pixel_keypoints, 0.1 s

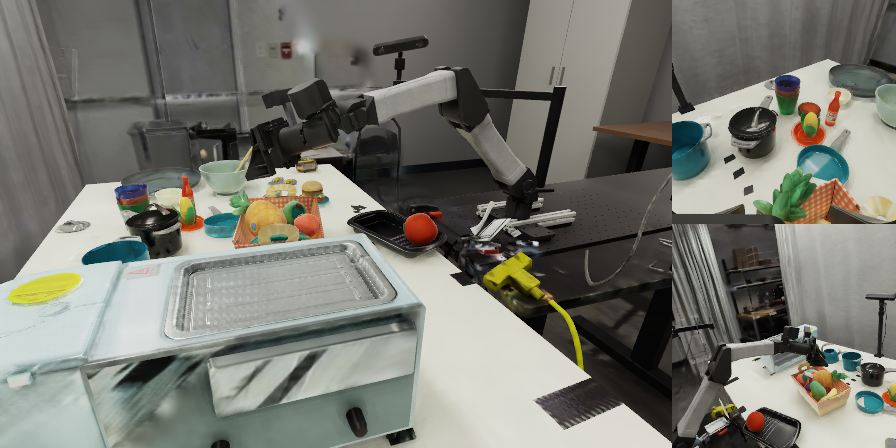R -166 -113 866, -89 17 43, 35 -38 86, 73. Camera 441, 0 -92 -40

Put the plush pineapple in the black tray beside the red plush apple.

R471415513415447519437428515
